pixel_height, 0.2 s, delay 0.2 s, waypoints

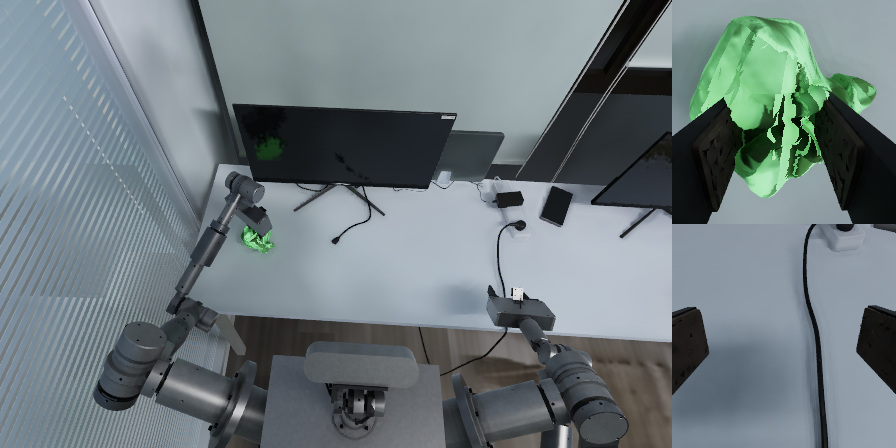R 517 1109 486, 8 61 79, 100 0 -9, 78. L -251 1158 724, 6 100 8, 76 0 -65, 36. Camera 1238, 1 84 55, 100 -1 0

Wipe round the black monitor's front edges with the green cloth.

R505292129 L257231083499501500491
